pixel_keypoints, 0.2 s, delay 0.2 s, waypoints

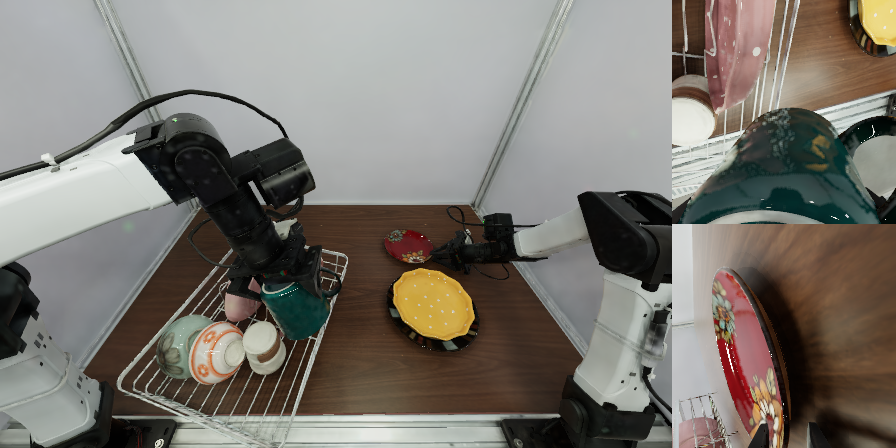R 308 99 760, -70 14 70, 48 82 31, 21. L -70 109 387, 32 77 55, 94 -19 -28, 85. Camera 582, 0 -77 -63

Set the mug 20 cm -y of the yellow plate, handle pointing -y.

R648543415598532416603550431 L429472551493551512460573487
